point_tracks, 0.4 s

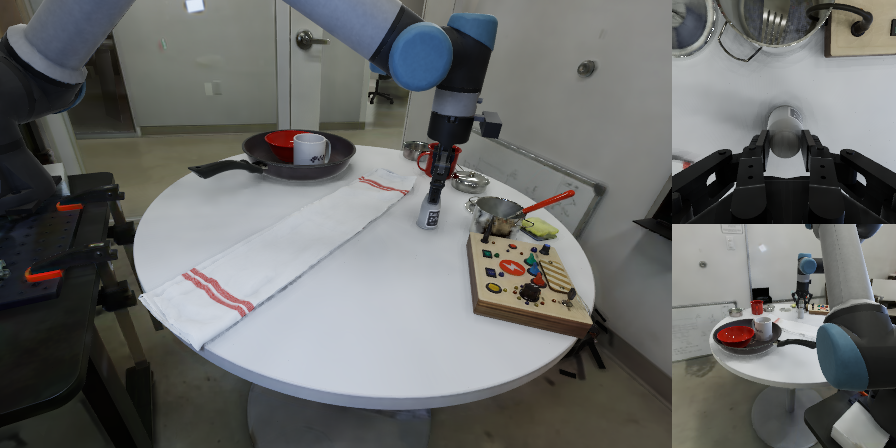R 198 -65 683, -6 86 51, -30 47 -83, 28. Camera 361, 6 -86 -51
0: (448.7, 132.0, 0.622)
1: (435.6, 186.9, 0.703)
2: (434.3, 196.5, 0.663)

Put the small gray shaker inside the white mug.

0: (450.7, 116.3, 0.609)
1: (436.8, 176.6, 0.679)
2: (436.3, 180.3, 0.662)
